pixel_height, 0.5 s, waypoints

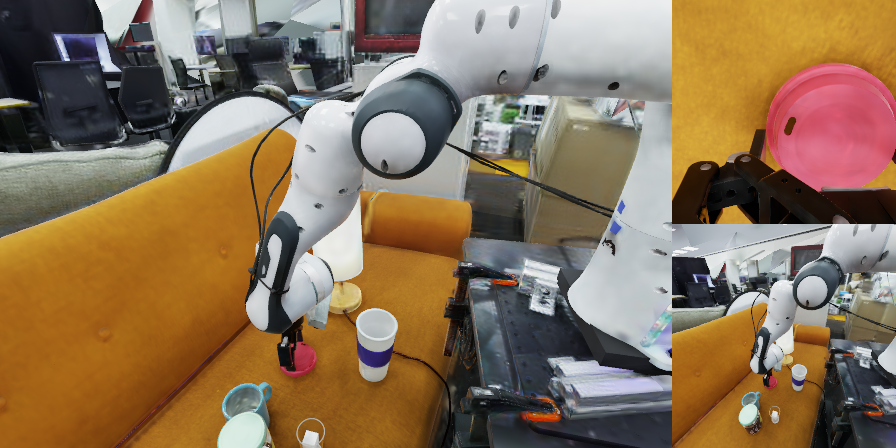R -135 704 595, 5 100 -3, -10 -3 -99, 89. Camera 726, -2 48 88, 100 5 0

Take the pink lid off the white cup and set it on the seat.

R293337087500499498500
